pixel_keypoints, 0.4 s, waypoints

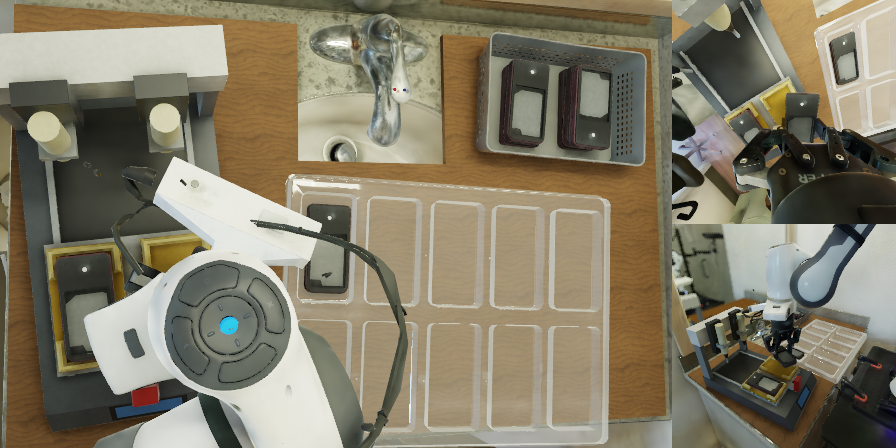R -140 80 714, -23 7 97, 89 42 18, 54. Camera 868, 23 -7 -97

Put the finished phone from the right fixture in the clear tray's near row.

R414668511391633517410673502
